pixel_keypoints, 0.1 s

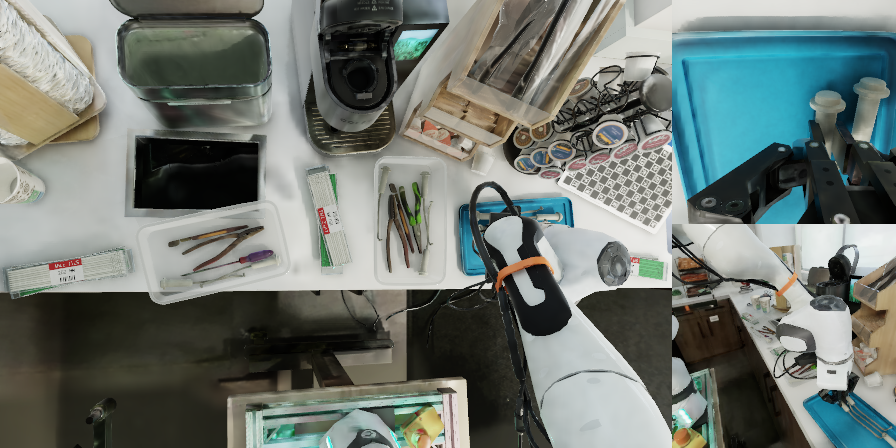R 363 15 939, -16 -13 98, 4 -99 -13, 14. Camera 891, 16 -6 -98

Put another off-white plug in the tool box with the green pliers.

R687524496655517496655505497
